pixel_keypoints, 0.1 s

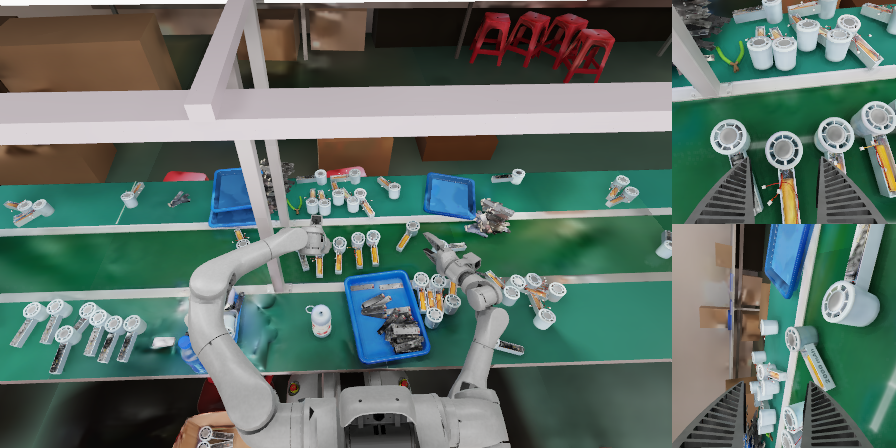R 352 73 1347, -31 -44 84, 13 86 50, 64. L -70 82 1376, 1 10 99, 100 7 -2, 72. Camera 1242, 1 -63 -78

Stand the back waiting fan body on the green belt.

R608552500590512498590543502 L479529482495532483469530483
